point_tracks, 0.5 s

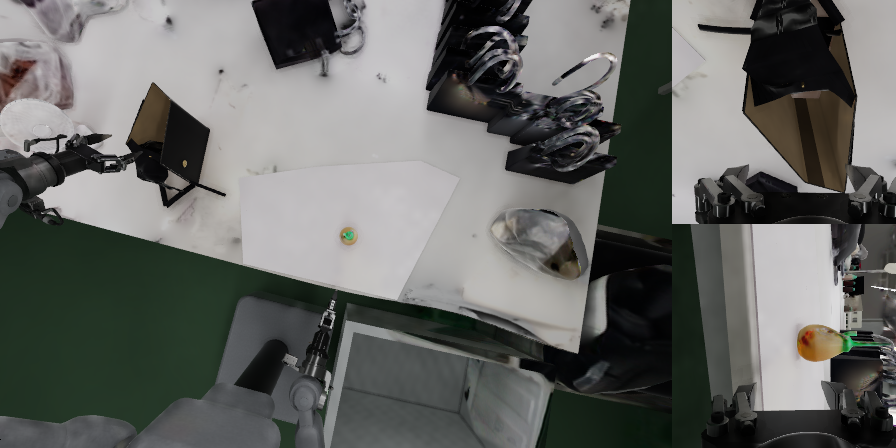R -4 229 1022, 29 -88 39, 10 -37 -92, 59. L -521 -196 783, 30 -48 82, -88 -48 4, 87. Camera 1077, 0 -8 -100
0: (323.4, 332.7, 0.976)
1: (333.6, 297.1, 1.059)
2: (336.0, 293.0, 0.986)
10: (77.7, 159.9, 0.685)
11: (106.3, 134.3, 0.785)
12: (143.2, 154.6, 0.781)

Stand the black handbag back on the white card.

0: (323.4, 332.6, 0.976)
1: (333.6, 297.1, 1.059)
2: (336.0, 292.9, 0.985)
10: (58.6, 158.4, 0.670)
11: (88.3, 131.8, 0.769)
12: (127.3, 151.0, 0.766)
